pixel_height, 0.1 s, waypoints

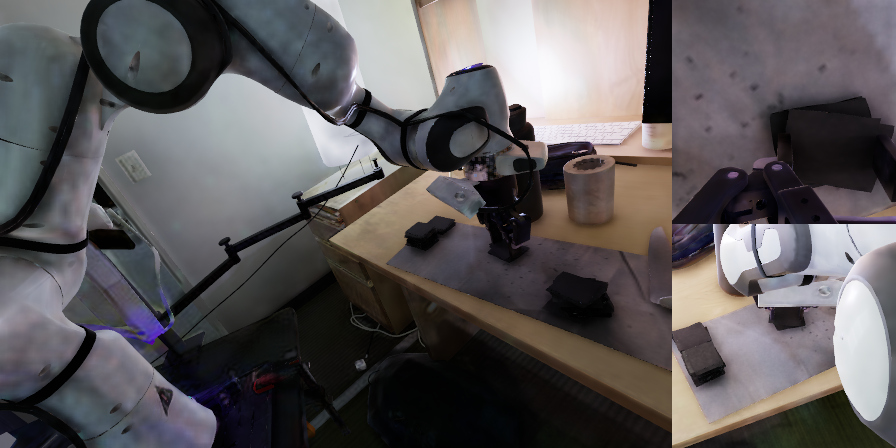R 184 442 562, 0 100 0, -21 0 98, 51. Camera 457, -18 42 89, 92 38 0

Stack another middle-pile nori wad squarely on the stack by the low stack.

R496230056500490500460
